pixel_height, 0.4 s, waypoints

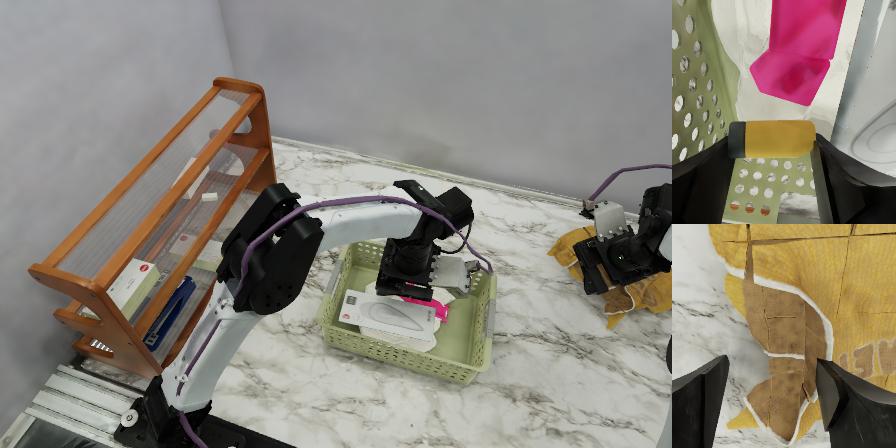R 539 719 486, 3 89 45, 94 -17 28, 65. L 103 698 476, 5 99 15, -26 16 -95, 54. Camera 753, 0 75 66, 100 0 0

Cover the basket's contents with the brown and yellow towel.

R604281034500500499448 L388279054500500500515
